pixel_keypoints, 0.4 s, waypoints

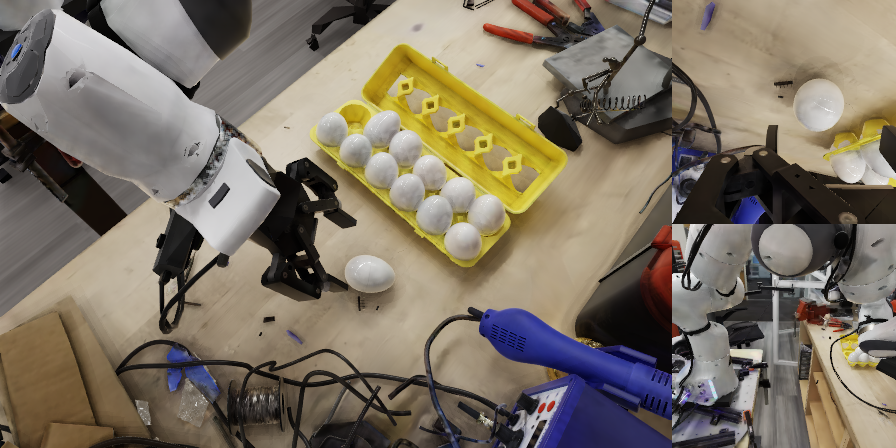R 9 36 523, 62 43 66, 13 -89 45, 76. Camera 554, 1 -45 -89

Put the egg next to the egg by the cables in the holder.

R458506572521627559530513557
